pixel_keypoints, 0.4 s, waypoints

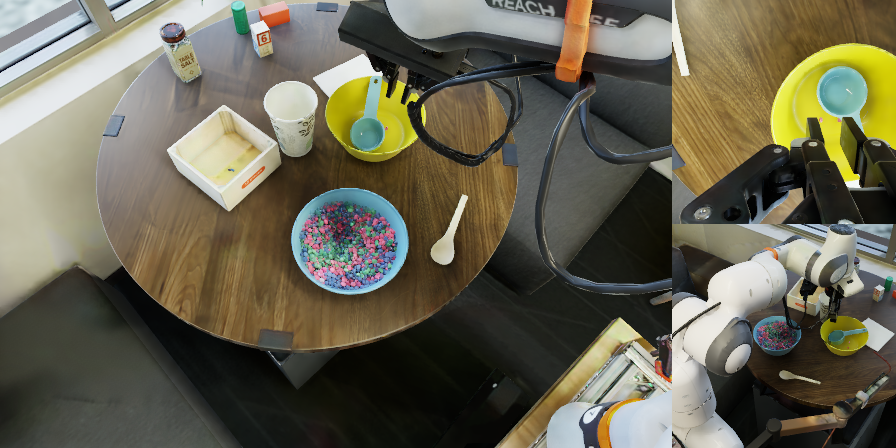R 92 -193 645, -4 42 91, -89 -43 16, 20. Camera 666, 0 -46 -89

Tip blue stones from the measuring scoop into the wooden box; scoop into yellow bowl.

R581194495578308494550290496
